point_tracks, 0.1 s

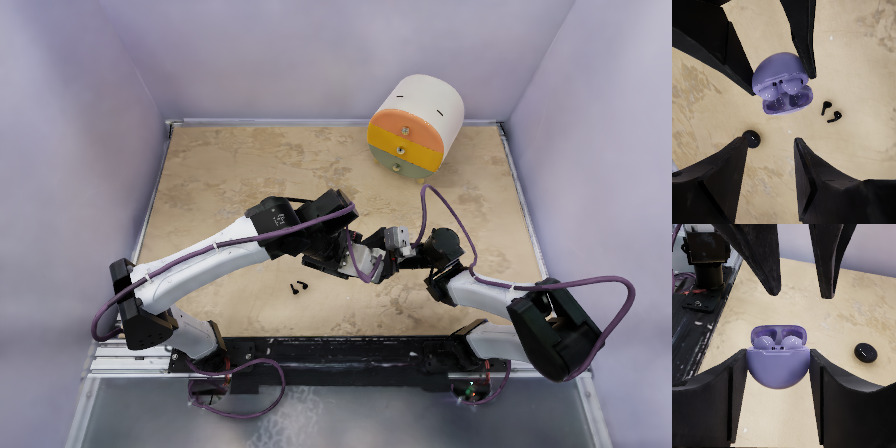R 33 83 825, -100 2 -9, -5 -94 34, 49. L -12 59 792, 41 27 87, -32 94 -14, 39. Camera 951, 1 -49 -87
0: (403.6, 260.0, 0.836)
1: (351.6, 276.7, 0.814)
2: (349.8, 246.4, 0.837)
10: (302.6, 238.4, 0.687)
11: (325.7, 264.8, 0.788)
12: (334.6, 238.4, 0.796)

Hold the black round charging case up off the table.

0: (401.0, 276.6, 0.883)
1: (351.0, 282.1, 0.902)
2: (351.5, 271.5, 0.915)
10: (290.5, 239.3, 0.719)
11: (321.8, 256.3, 0.823)
12: (317.6, 223.7, 0.831)
